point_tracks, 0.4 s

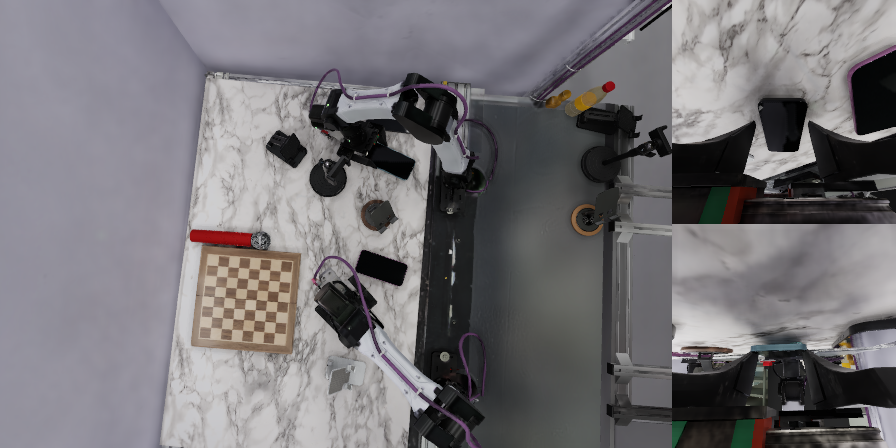R 124 -209 1055, 38 26 89, 44 -90 7, 71. L 44 243 1011, -11 -5 99, 75 -66 5, 87. Camera 1054, 0 -8 -100
0: (364.8, 135.4, 0.949)
1: (370.5, 168.0, 1.052)
2: (383.6, 141.4, 1.059)
10: (358.3, 321.5, 0.892)
11: (364.9, 295.7, 1.014)
12: (337.2, 320.5, 1.008)

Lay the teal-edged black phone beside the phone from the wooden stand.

0: (363.5, 135.5, 0.956)
1: (370.8, 162.5, 1.062)
2: (378.7, 146.3, 1.066)
10: (357.3, 320.0, 0.901)
11: (363.7, 294.0, 1.023)
12: (336.0, 318.1, 1.018)
